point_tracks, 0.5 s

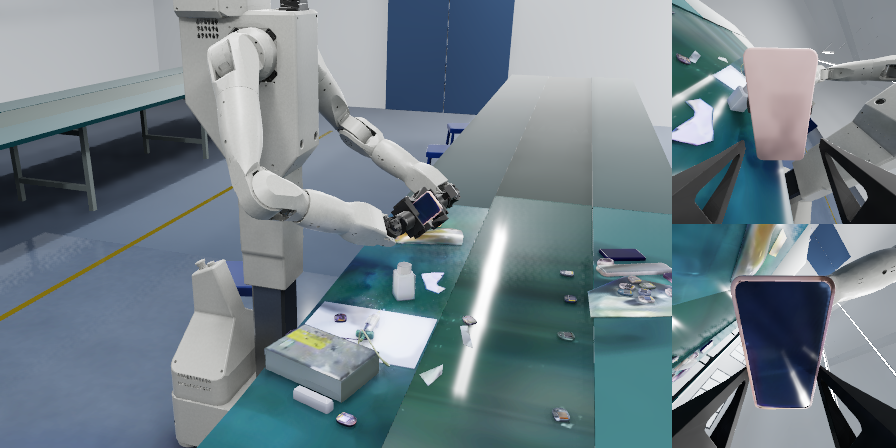R 271 -38 2097, 57 -28 77, -58 -80 14, 78. L 278 -37 2156, -57 28 -77, -57 -81 13, 89. Base. Camera 875, 0 -94 -34
0: (402.5, 222.6, 2.004)
1: (430.1, 224.5, 2.090)
2: (411.7, 199.9, 2.103)
10: (437.4, 203.5, 2.249)
11: (411.1, 199.3, 2.163)
12: (430.7, 226.2, 2.149)
base: (0.000, 0.000, 0.000)

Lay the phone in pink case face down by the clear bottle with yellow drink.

0: (402.6, 221.7, 2.005)
1: (426.5, 218.2, 2.094)
2: (415.6, 203.7, 2.101)
10: (437.8, 203.1, 2.247)
11: (411.6, 199.2, 2.161)
12: (431.4, 225.9, 2.147)
